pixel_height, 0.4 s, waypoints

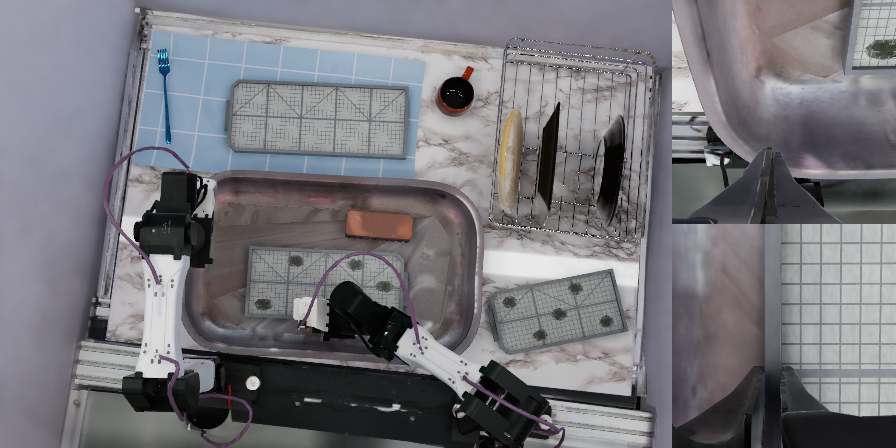R -30 1468 7, -72 69 3, 5 1 100, 7. L -258 1301 118, 1 100 7, 100 -1 -7, 0. Camera 1505, 0 99 14, 100 0 0

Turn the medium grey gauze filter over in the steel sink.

R326321029498501498493
